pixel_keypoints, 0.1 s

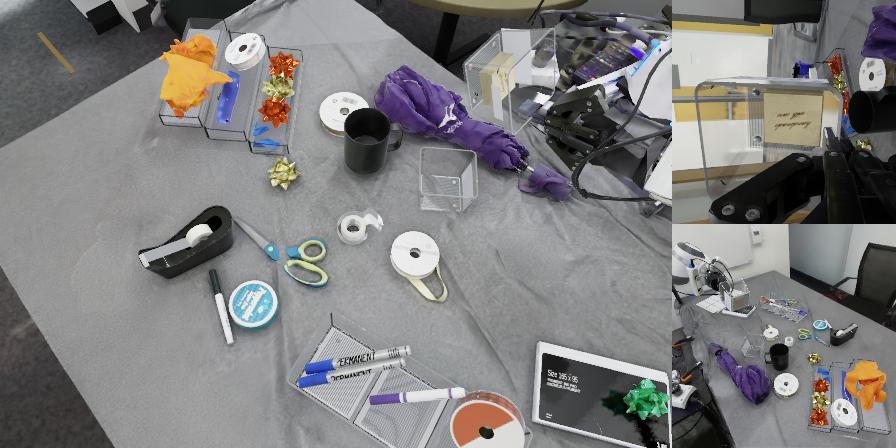R 259 -150 640, -69 -47 55, 22 59 78, 3. Camera 777, 0 -46 -89

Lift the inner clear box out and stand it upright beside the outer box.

R786412496701324448696338448
